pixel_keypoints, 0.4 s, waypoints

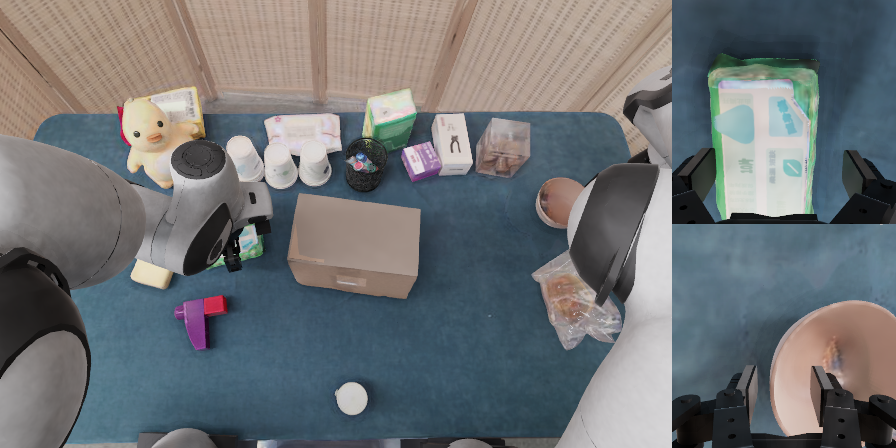R 530 -47 859, -28 39 88, -96 -10 -26, 35. L -211 41 849, -9 39 92, 26 90 -35, 78. Camera 848, 1 -36 -93

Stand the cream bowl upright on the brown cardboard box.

R804430519760471518743468521 L390494529402564524394496526
